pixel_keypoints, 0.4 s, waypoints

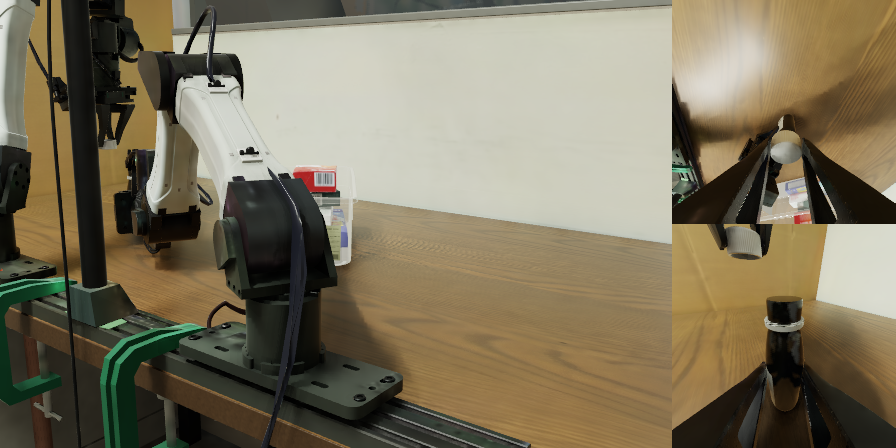R -336 -30 1144, -44 -10 89, 90 -9 43, 34. L -397 -145 1156, -1 98 21, 43 -18 88, 30. Camera 271, 0 -97 -22

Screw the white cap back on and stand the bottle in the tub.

R318483500293475502317472498 L294279474306387471291390481
